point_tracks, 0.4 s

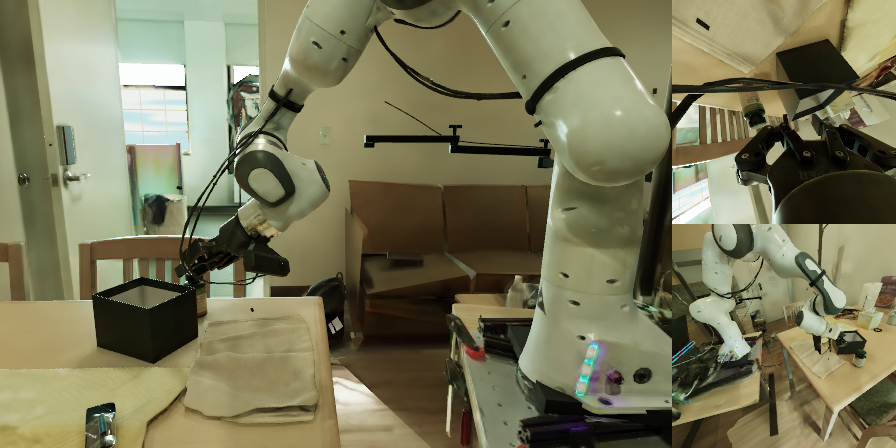R -301 98 901, -81 55 22, -37 -18 -91, 46. Camera 434, 2 -98 -22
0: (233.2, 240.1, 0.875)
1: (199.6, 273.1, 0.932)
2: (177.9, 270.7, 0.871)

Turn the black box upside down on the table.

0: (232.9, 247.6, 0.882)
1: (189.5, 261.5, 0.938)
2: (174.1, 270.9, 0.875)
